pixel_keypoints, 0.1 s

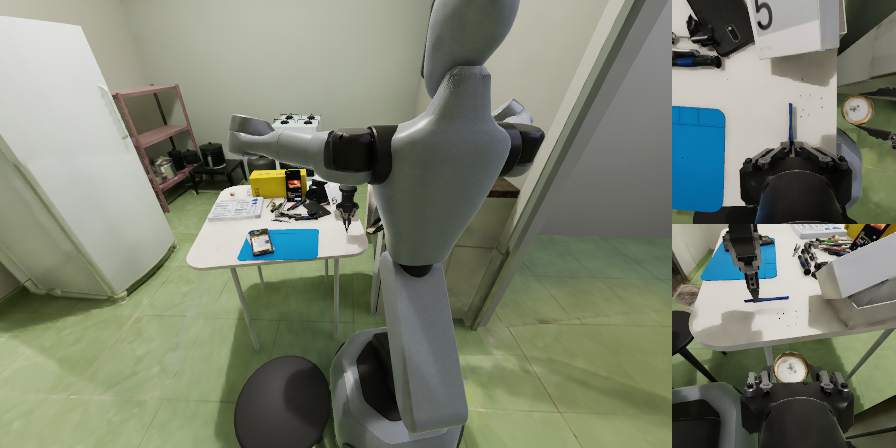R 169 21 1134, -71 58 40, 2 -55 83, 57. L 45 16 1057, 0 84 54, 99 -7 12, 7. Camera 629, 0 -83 -55

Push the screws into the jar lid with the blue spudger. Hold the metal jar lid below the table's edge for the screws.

R554490508534518513533507503 L511471503513508502509509504
